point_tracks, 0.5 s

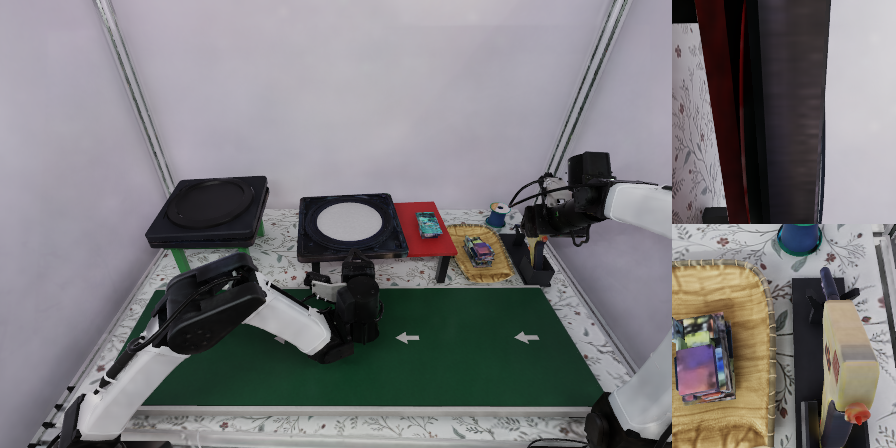R 469 9 791, 6 21 98, 100 1 -6, 64. L 42 82 770, -5 -61 79, -1 -79 -61, 41. Camera 667, -2 -80 -60
0: (570.8, 215.6, 0.674)
1: (520.5, 227.6, 0.794)
2: (557.9, 227.9, 0.788)
10: (360.0, 302.9, 0.675)
11: (354.8, 250.4, 0.751)
12: (354.1, 270.1, 0.789)

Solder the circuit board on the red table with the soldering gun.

0: (590.0, 214.7, 0.661)
1: (534.2, 224.5, 0.781)
2: (571.4, 224.2, 0.779)
10: (360.1, 302.9, 0.675)
11: (354.8, 250.2, 0.751)
12: (354.1, 270.2, 0.789)
